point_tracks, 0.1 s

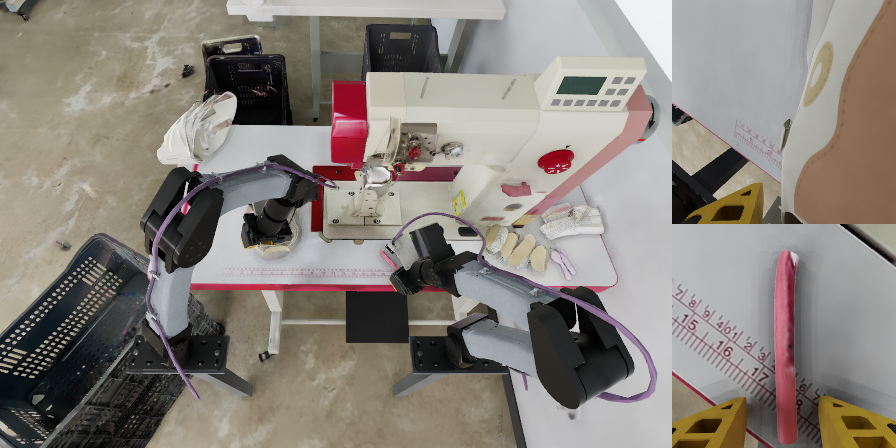R 168 127 913, -28 17 94, 79 -52 33, 36. L -194 49 891, -46 56 69, 81 -4 58, 30. Camera 862, 2 -50 -86
0: (428.1, 272.6, 0.799)
1: (394.9, 281.1, 0.903)
2: (411.3, 268.3, 0.922)
10: (273.8, 215.6, 0.809)
11: (266.1, 243.1, 0.905)
12: (247.1, 244.6, 0.876)

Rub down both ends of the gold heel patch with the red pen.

0: (428.0, 272.6, 0.800)
1: (400.3, 276.9, 0.910)
2: (406.1, 272.4, 0.917)
10: (273.7, 215.6, 0.808)
11: (260.6, 243.5, 0.897)
12: (252.9, 244.1, 0.885)
